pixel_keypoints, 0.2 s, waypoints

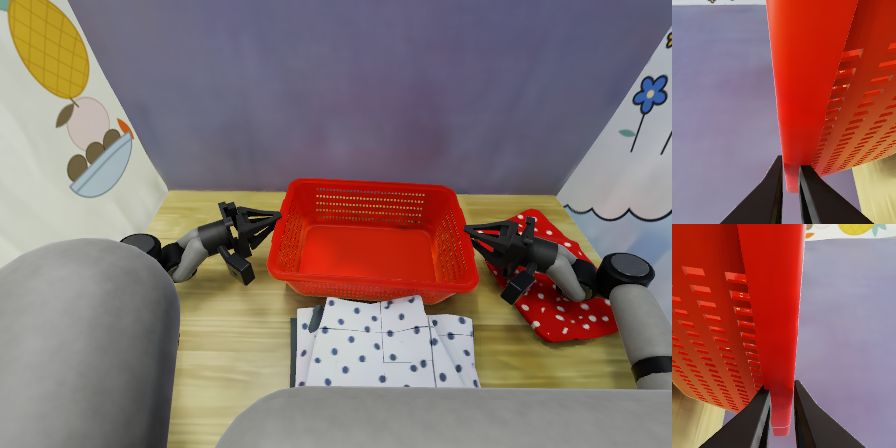R 243 17 605, -90 -31 31, 0 -71 -71, 14. L -113 -10 626, 90 -31 30, 1 70 72, 10. Base. Camera 548, 0 -70 -71

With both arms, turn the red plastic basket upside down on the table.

R701546501630518493632507509 L377524502441499495440487507 B500500500
